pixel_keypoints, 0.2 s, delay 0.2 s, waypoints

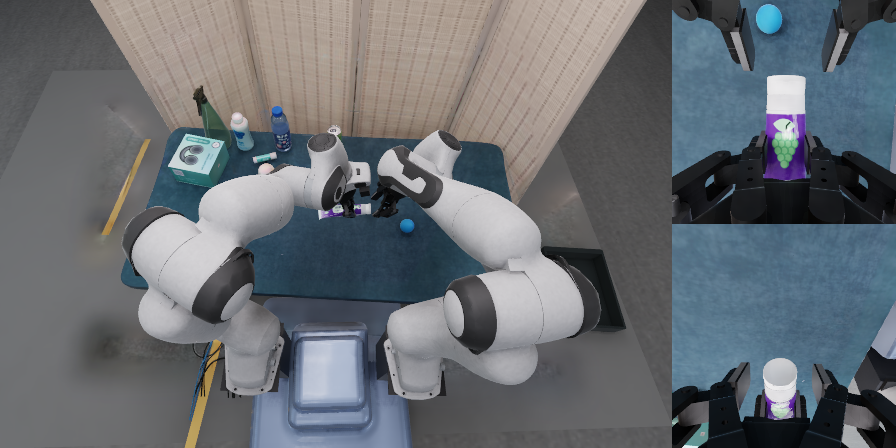R 125 -58 1110, -44 43 79, 2 88 -47, 52. L 48 -48 1126, 25 44 86, 3 89 -46, 29. Camera 1189, 1 -46 -89

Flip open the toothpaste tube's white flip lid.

R558447518535463514537489519 L507447501516481507515473495
